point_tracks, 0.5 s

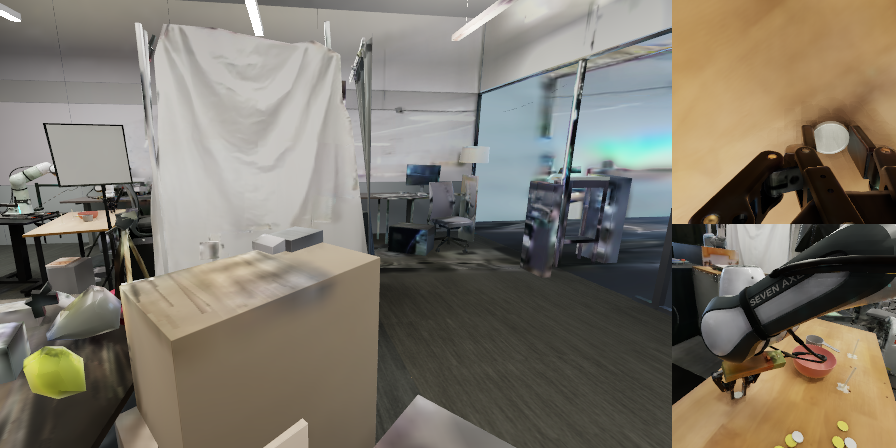R -2446 -132 3566, 2 98 21, 21 -21 96, 27. Camera 615, 0 -98 -20
0: (111.2, 201.1, 3.541)
1: (111.1, 212.3, 3.543)
2: (114.8, 211.6, 3.588)

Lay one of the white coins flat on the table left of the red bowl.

0: (111.3, 201.5, 3.540)
1: (110.4, 212.8, 3.535)
2: (115.2, 211.9, 3.592)
